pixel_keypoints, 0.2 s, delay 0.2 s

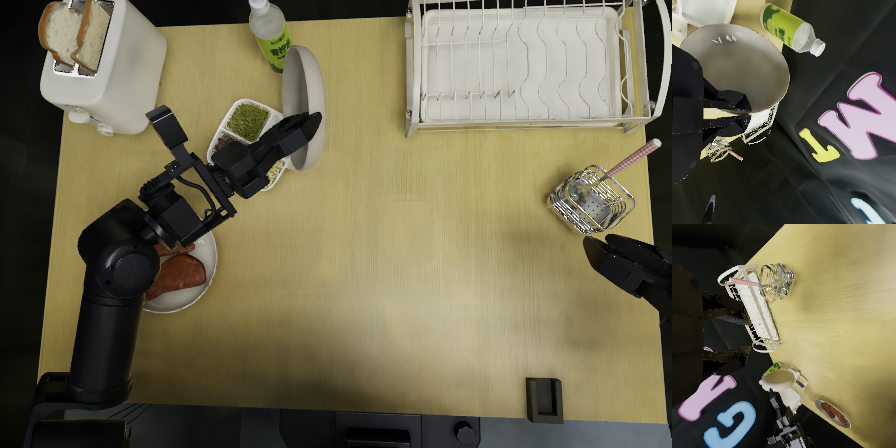R 343 23 556, -37 -54 75, -91 4 -42, 41. L -34 -163 662, 77 -60 22, 51 37 -78, 5. Camera 854, -9 -12 -99

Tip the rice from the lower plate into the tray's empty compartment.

R854621500780524502748528498 L383426540444354502441351498
